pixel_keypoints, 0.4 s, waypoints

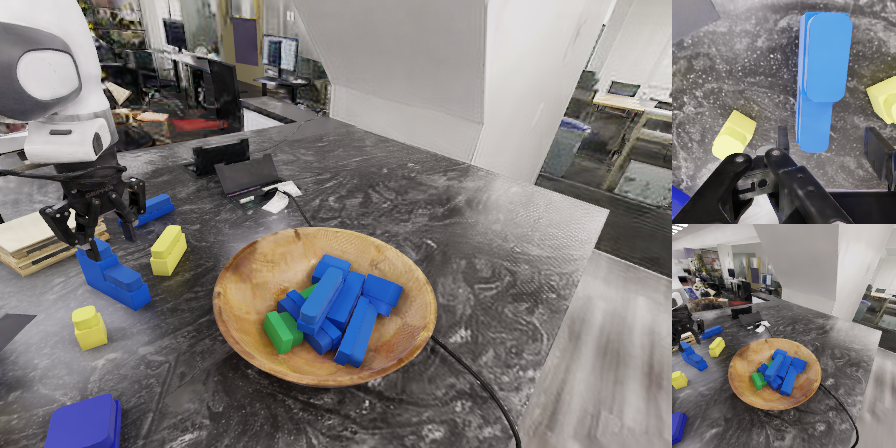R -363 35 539, -10 85 51, 42 -43 80, 57. Camera 460, 10 -85 -52

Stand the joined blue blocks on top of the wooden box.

R277507570274613574314576558
